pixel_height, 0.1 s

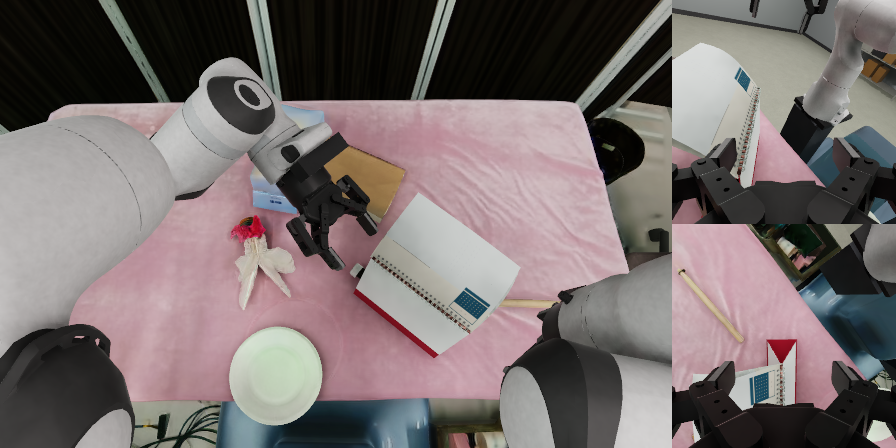R 263 556 49, -1 100 0, -63 0 -77, 85. L 37 597 200, 62 40 -68, -60 -33 -73, 85. Camera 847, 1 93 37, 100 -1 0

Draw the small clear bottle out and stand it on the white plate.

L348242226506501497499
